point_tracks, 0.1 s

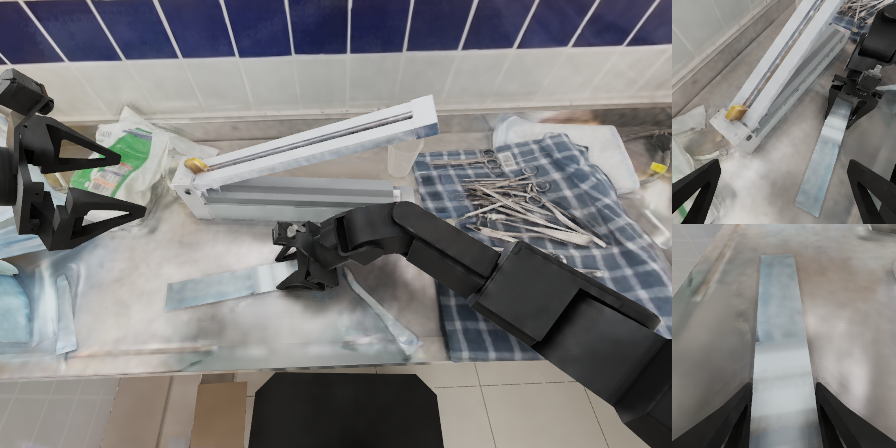R -93 84 520, -81 41 42, -15 -83 53, 49. L -261 -49 363, 60 -4 80, 59 69 -42, 99. Base. Camera 503, -1 -51 -86
0: (338.6, 245.7, 0.469)
1: (283.9, 291.0, 0.501)
2: (281.8, 254.5, 0.538)
10: (-37.0, 174.2, 0.267)
11: (136.1, 217.0, 0.338)
12: (107.5, 154.5, 0.388)
base: (0.000, 0.000, 0.000)

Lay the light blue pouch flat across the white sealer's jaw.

0: (351.8, 247.9, 0.444)
1: (292.0, 290.5, 0.481)
2: (291.9, 255.1, 0.516)
10: (-36.9, 174.1, 0.267)
11: (136.1, 217.0, 0.338)
12: (107.5, 154.4, 0.388)
base: (0.000, 0.000, 0.003)
